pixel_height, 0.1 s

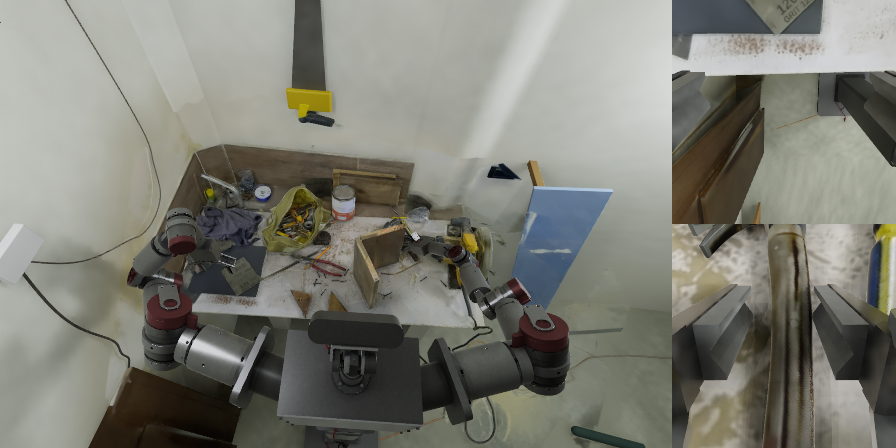R 286 1416 804, -42 72 56, 81 2 59, 35. L -414 1141 529, 1 100 2, 100 -1 -9, 82. Camera 1441, -1 85 53, 100 1 0

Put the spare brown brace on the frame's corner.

R403239043501500499501 L219271300
